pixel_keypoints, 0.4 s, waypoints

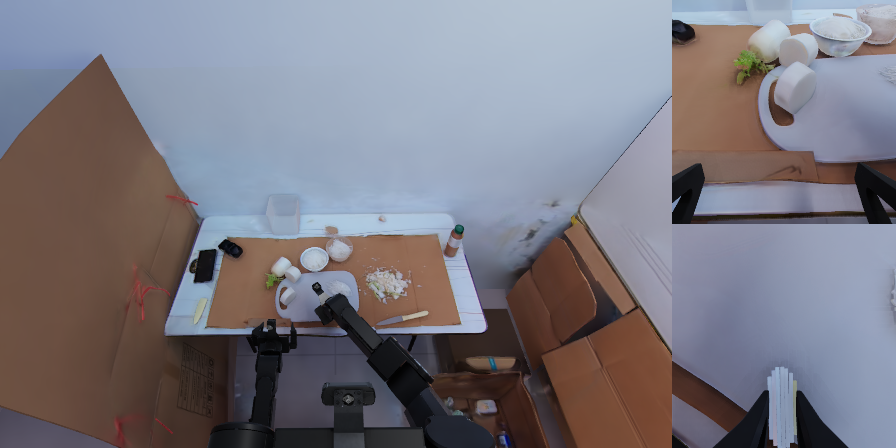R -37 330 1258, -23 38 90, 79 -47 40, 17. L -203 355 1179, 0 -44 90, 100 1 1, 99. Camera 1183, -1 -66 -75

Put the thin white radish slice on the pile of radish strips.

R497618478486627482491622478 L436692500458652500426651500
